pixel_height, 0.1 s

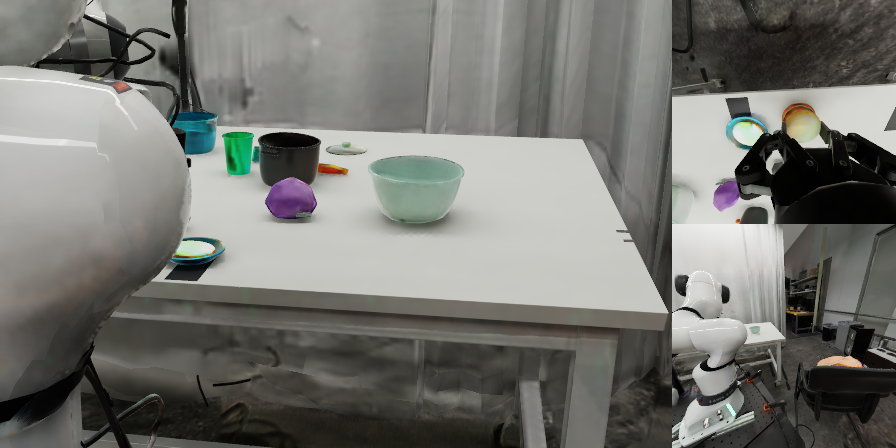R -330 389 1114, 2 99 11, -98 0 20, 58. Camera 442, 0 33 95, 100 0 0

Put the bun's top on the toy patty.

R102228053499500500460
